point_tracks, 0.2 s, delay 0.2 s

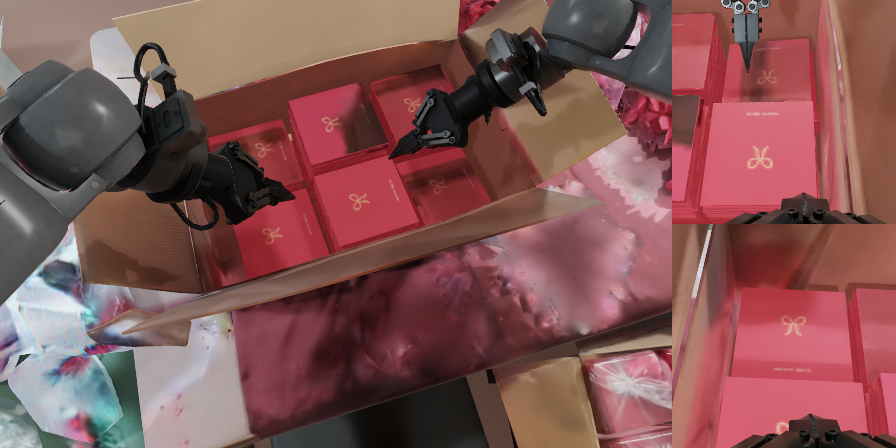R 88 -104 740, -67 44 60, -34 -90 27, 0. L -58 -34 618, 54 11 83, 31 89 -32, 0. Camera 910, 4 -36 -93
0: (457.0, 111.1, 0.667)
1: (395.5, 161.9, 0.737)
2: (390.6, 150.6, 0.742)
10: (221.4, 179.8, 0.518)
11: (292.7, 204.4, 0.615)
12: (288.4, 190.8, 0.622)

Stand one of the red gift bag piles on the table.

0: (485.7, 122.2, 0.730)
1: (431.2, 170.2, 0.806)
2: (426.6, 160.1, 0.813)
10: (246.0, 181.2, 0.629)
11: (301.7, 203.2, 0.727)
12: (297.8, 191.8, 0.734)
